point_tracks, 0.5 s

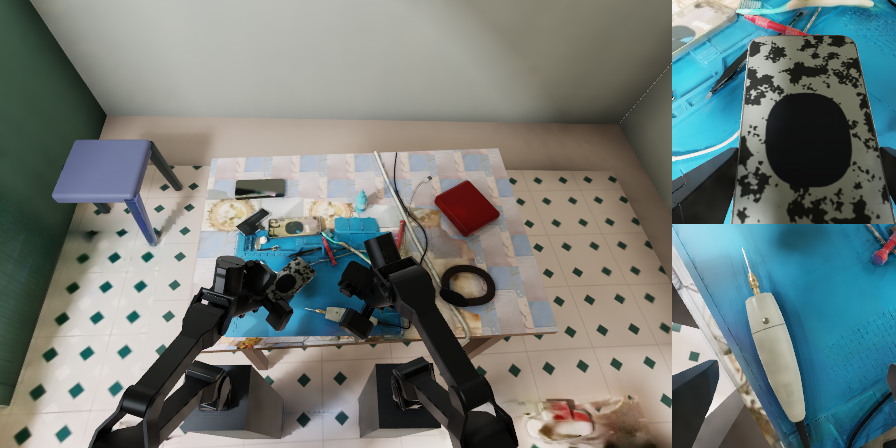R 53 167 877, -35 28 90, 50 -76 43, 86. L -137 154 944, 54 -9 84, 71 58 -40, 67. Camera 979, 1 -50 -86
0: (383.8, 291.9, 0.769)
1: (348.0, 318.3, 0.854)
2: (370.1, 279.1, 0.899)
10: (242.8, 300.3, 0.843)
11: (291.4, 299.3, 0.926)
12: (267.8, 276.3, 0.961)

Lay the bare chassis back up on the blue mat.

0: (376.3, 288.8, 0.799)
1: (354.4, 327.3, 0.874)
2: (361.8, 284.1, 0.928)
10: (246.8, 304.7, 0.883)
11: (291.5, 304.4, 0.968)
12: (271.7, 282.4, 0.999)
